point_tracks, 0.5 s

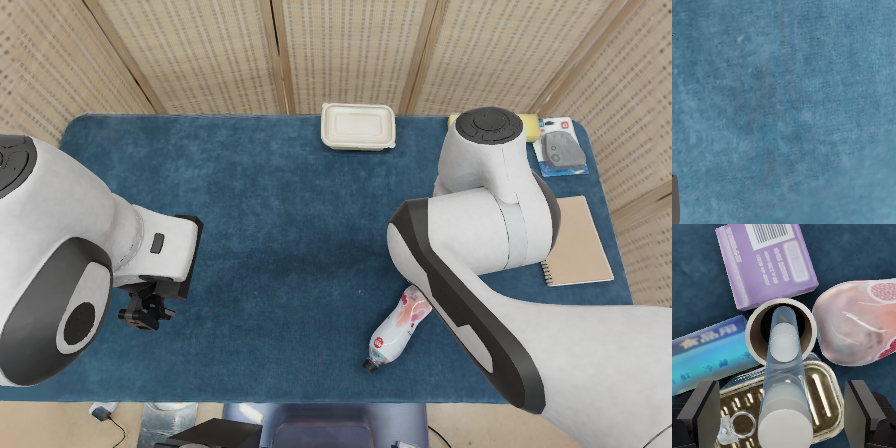R 204 51 696, 12 49 87, -79 57 -21, 50. L -237 85 562, 1 37 93, -8 92 -37, 85. Camera 866, 1 -35 -94
0: (458.1, 219.5, 0.592)
1: (461.6, 241.1, 0.703)
2: (433.6, 263.5, 0.689)
10: (134.0, 257.8, 0.451)
11: (165.7, 317.8, 0.542)
12: (182.9, 247.8, 0.581)

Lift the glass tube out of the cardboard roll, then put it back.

0: (464.1, 198.8, 0.542)
1: (469.0, 224.6, 0.654)
2: (434.8, 251.8, 0.637)
